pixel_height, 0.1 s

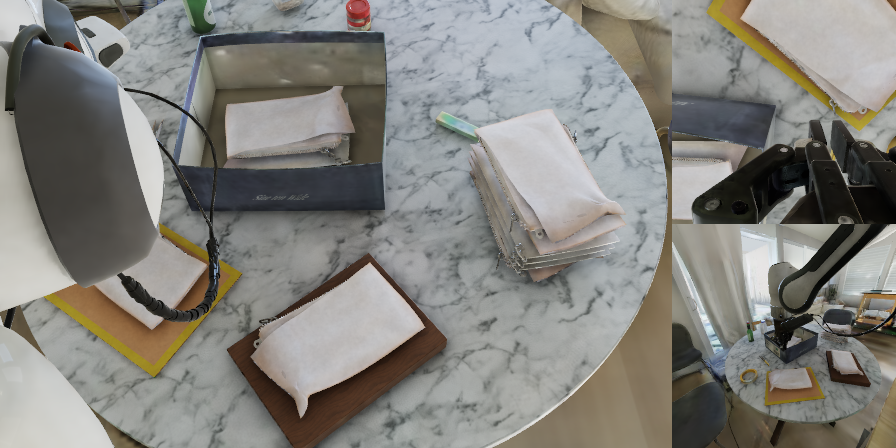R -352 706 574, 6 100 5, -100 6 -3, 14. Camera 869, -7 83 55, 100 9 0

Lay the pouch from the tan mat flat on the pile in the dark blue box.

R115162139495472499501
